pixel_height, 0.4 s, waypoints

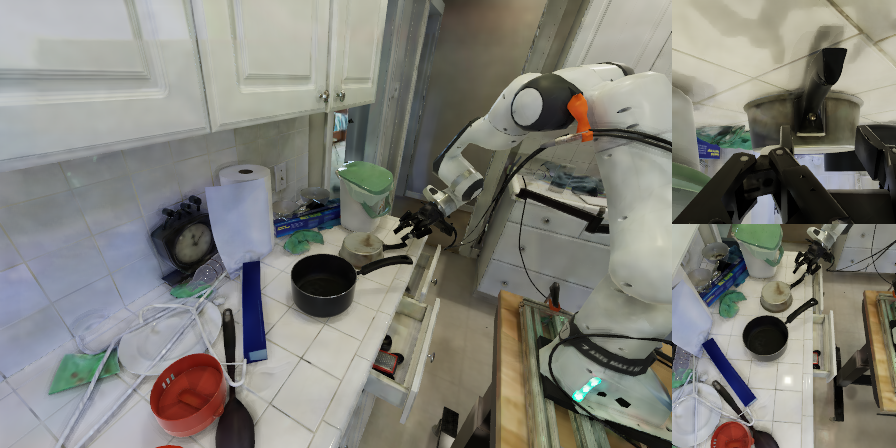R 267 520 837, -78 55 -28, 33 -1 -94, 47. Camera 585, 3 50 86, 100 -6 0

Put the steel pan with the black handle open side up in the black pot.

R388248017501500497499
